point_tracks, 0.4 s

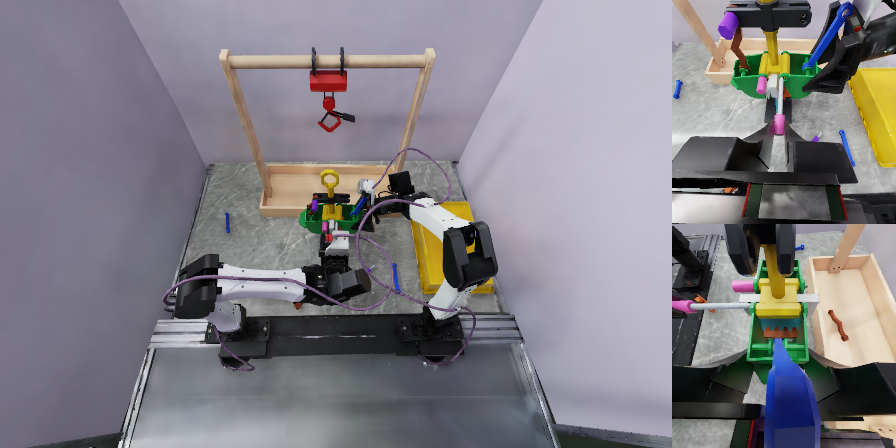R 62 -22 955, -93 16 33, 5 -84 53, 70. L -1 78 853, 4 -69 73, 100 2 -3, 16. Camera 968, 0 -53 -85
0: (389.3, 211.6, 0.915)
1: (354.1, 228.9, 0.931)
2: (354.5, 206.9, 0.979)
10: (334.0, 282.8, 0.766)
11: (341.5, 249.9, 0.853)
12: (329.7, 249.6, 0.854)

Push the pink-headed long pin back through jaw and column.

0: (389.3, 211.6, 0.915)
1: (354.2, 223.7, 0.941)
2: (354.4, 211.7, 0.967)
10: (334.9, 282.1, 0.768)
11: (340.4, 249.8, 0.856)
12: (333.9, 249.6, 0.857)
